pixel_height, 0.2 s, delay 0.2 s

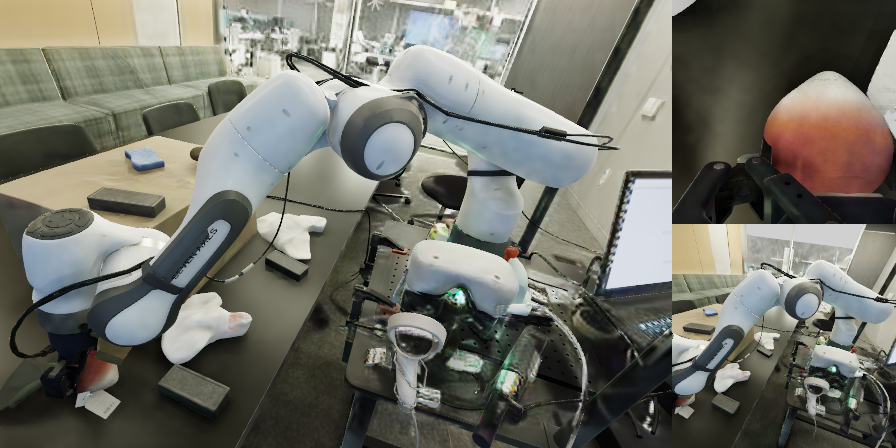R -373 605 364, -16 99 1, -1 1 -100, 73. Camera 644, 8 52 85, 99 -14 0

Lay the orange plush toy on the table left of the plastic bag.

R084376032498501502515
